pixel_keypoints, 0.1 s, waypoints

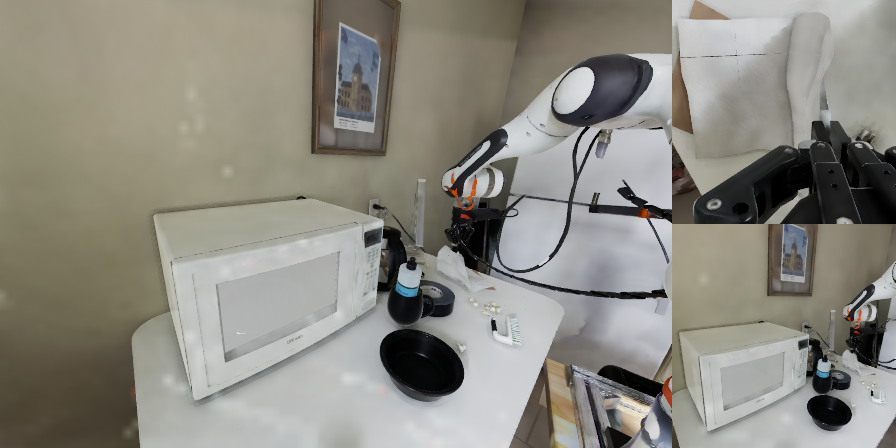R 470 97 950, -3 95 30, -93 8 -36, 8. Camera 495, 4 -96 -29

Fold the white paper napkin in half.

R631489510626532506624533510
